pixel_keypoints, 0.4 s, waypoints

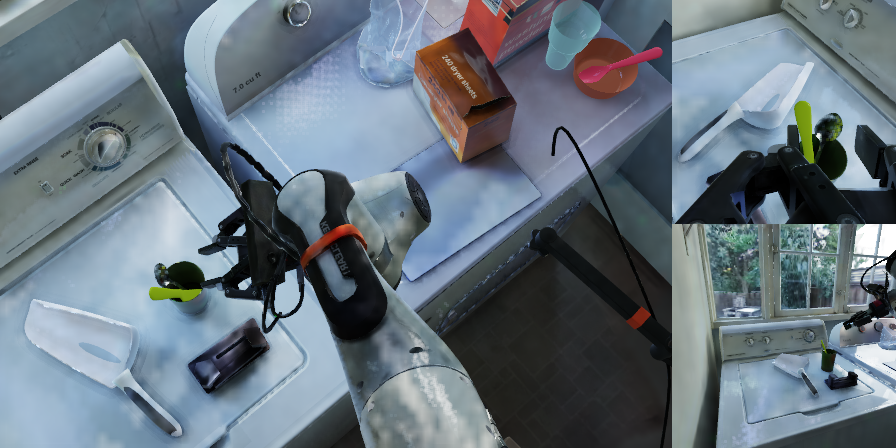R -183 62 1098, -83 28 48, -14 -94 31, 43. Camera 1295, 0 -34 -94

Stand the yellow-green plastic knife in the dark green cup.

done
